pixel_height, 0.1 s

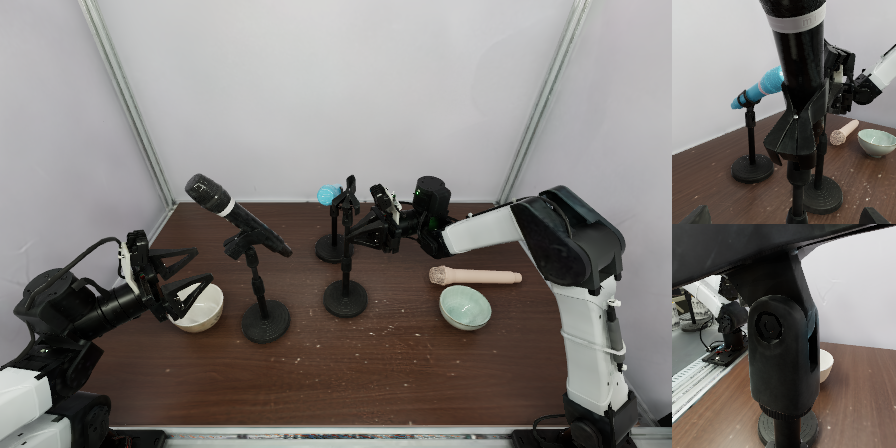R 32 437 502, -95 0 -32, -32 1 95, 11. L -243 409 389, 80 -9 60, 60 -1 -80, 76. Camera 645, 0 63 78, 100 0 0

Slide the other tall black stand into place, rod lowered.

R351247177488500493489 L197266236500500500499
